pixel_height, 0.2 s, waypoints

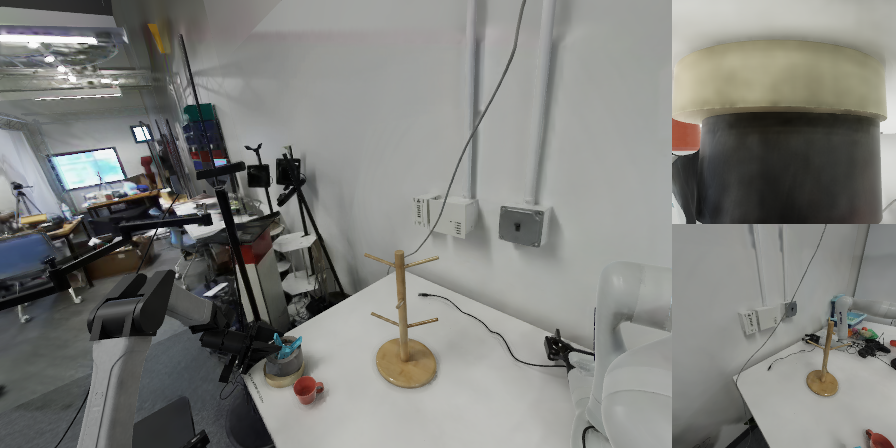R -233 532 598, 88 47 5, -6 1 100, 51. Camera 641, -4 33 94, 99 13 0

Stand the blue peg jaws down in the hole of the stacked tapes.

R274332130505498500499
